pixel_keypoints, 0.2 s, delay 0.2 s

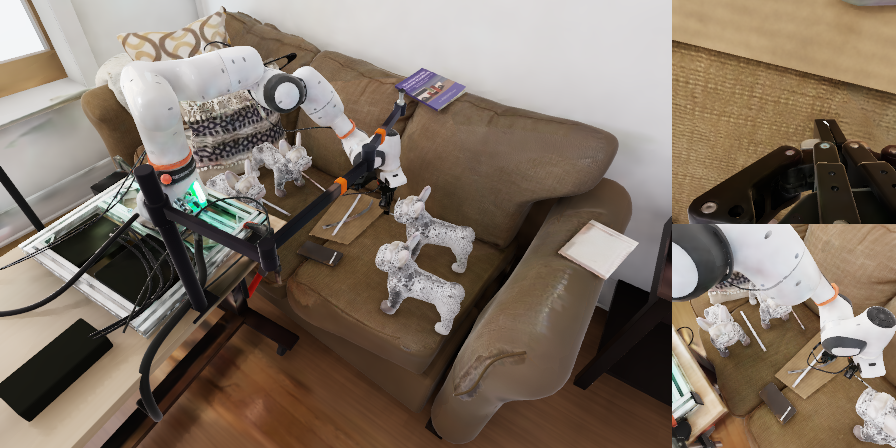R 199 -50 1579, 7 75 66, 39 -63 67, 3. Camera 1138, 0 -70 -71

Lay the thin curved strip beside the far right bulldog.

R551449507550487510550484505
